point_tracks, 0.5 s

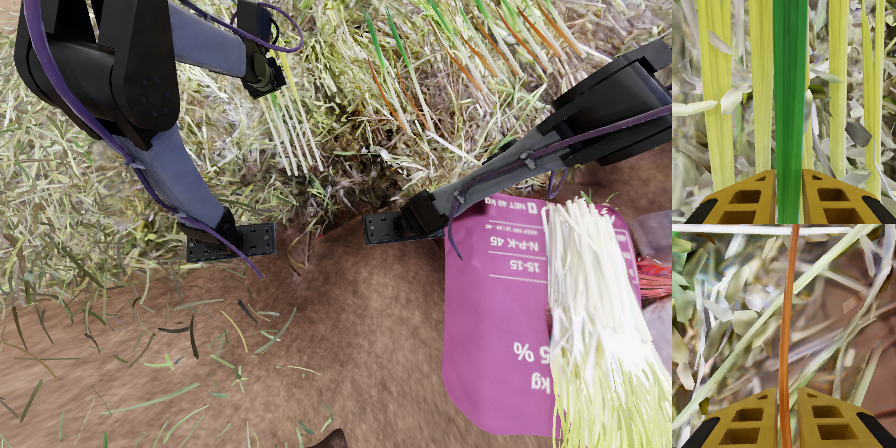R 495 -155 678, 44 -8 90, 46 88 -15, 7. L -190 -395 610, -10 -43 90, 94 -33 -5, 11. Camera 655, 5 -19 -98
0: (504.9, 168.6, 0.571)
1: (492.6, 170.8, 0.680)
2: (497.4, 178.0, 0.676)
10: (259.0, 74.6, 0.502)
11: (273.2, 80.8, 0.609)
12: (263.1, 84.8, 0.611)

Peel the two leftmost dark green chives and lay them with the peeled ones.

0: (500.4, 172.0, 0.583)
1: (488.1, 171.4, 0.693)
2: (495.6, 182.5, 0.687)
10: (259.4, 76.1, 0.511)
11: (276.5, 79.8, 0.617)
12: (261.8, 85.8, 0.620)
